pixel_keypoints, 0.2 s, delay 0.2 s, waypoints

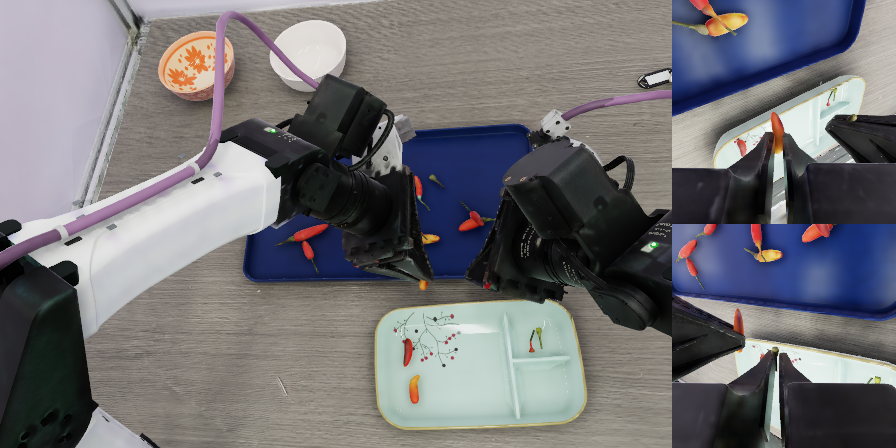R 150 48 650, -27 -7 96, 93 25 28, 3. L 92 46 676, 67 30 69, 75 -21 -63, 8. Camera 704, -20 -45 -87

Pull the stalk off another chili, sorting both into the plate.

R748636469679613484696618477 L519580458588614485569617477
